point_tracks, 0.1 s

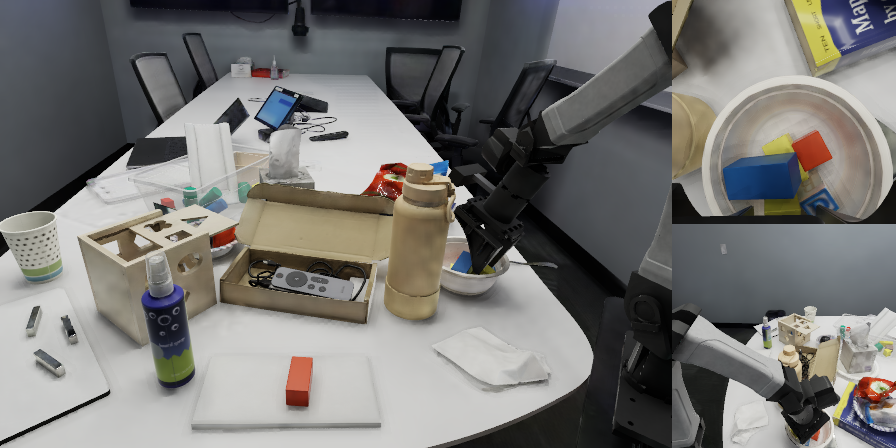R 276 75 773, -38 72 57, 70 -18 69, 54. Camera 458, 3 -90 -44
0: (528.4, 216.8, 0.704)
1: (476.8, 269.9, 0.747)
2: (495.0, 260.0, 0.799)

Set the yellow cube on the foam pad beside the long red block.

0: (528.0, 216.7, 0.704)
1: (477.7, 269.5, 0.750)
2: (494.3, 260.3, 0.796)
